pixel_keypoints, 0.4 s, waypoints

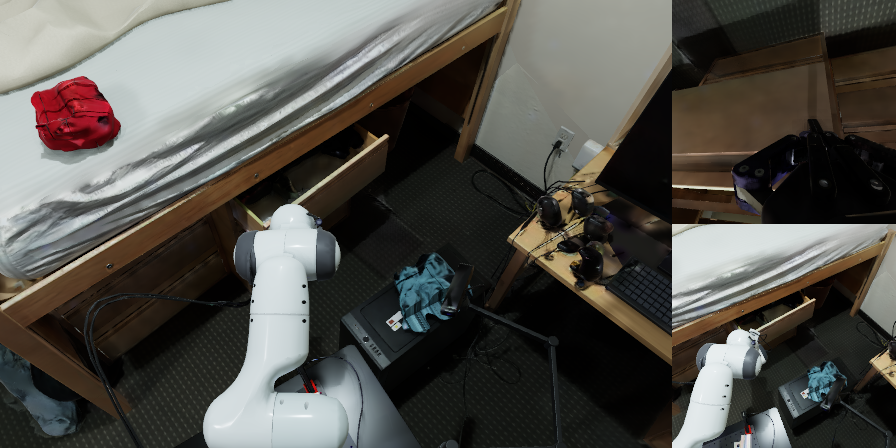R -206 43 1645, -21 4 98, -88 42 -21, 0. Camera 855, 0 -57 -82

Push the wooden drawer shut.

R431500519431494517426496517
